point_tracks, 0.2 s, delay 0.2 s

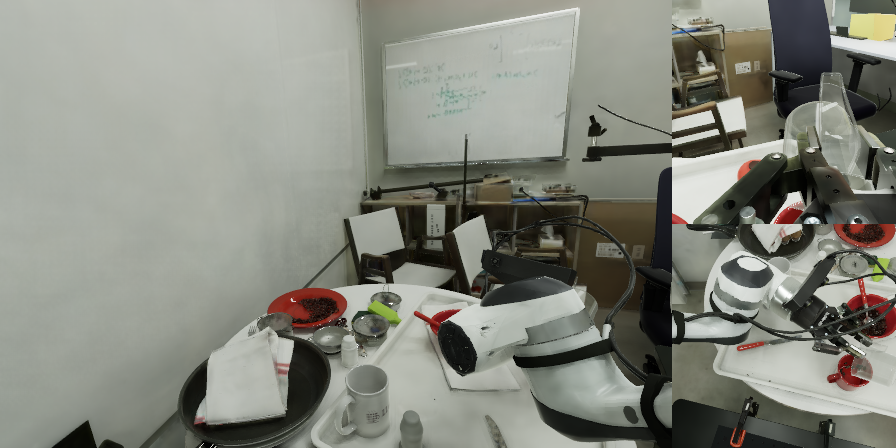R 438 148 625, 82 -5 57, 57 17 -80, 25. Camera 534, -7 -97 -25
0: (533.8, 313.8, 0.556)
1: (550.1, 296.5, 0.643)
2: (576.8, 305.0, 0.607)

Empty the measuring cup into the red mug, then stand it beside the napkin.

0: (528.6, 321.9, 0.557)
1: (553.9, 301.5, 0.631)
2: (565.6, 305.4, 0.615)
